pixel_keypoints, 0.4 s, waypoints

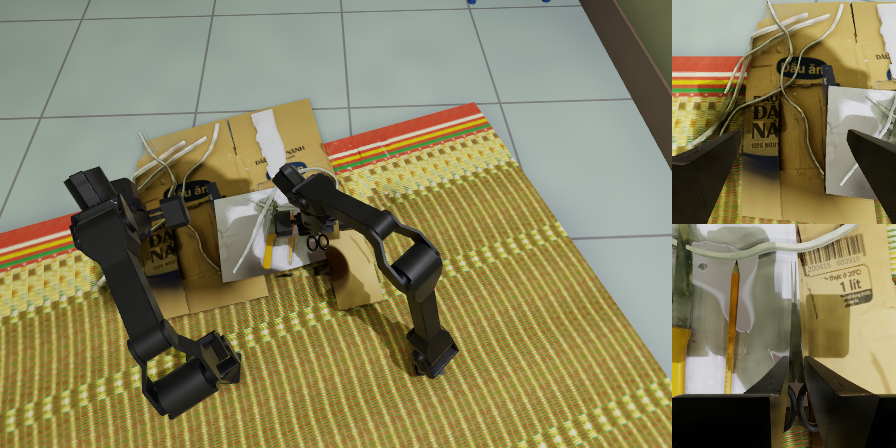R -53 13 977, -3 28 96, 99 -12 6, 10. L -392 -8 799, -19 -11 98, 94 -30 15, 86. Camera 928, 0 -46 -89

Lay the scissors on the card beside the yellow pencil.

R473497536471517532479516531 L294504500339483500288506500
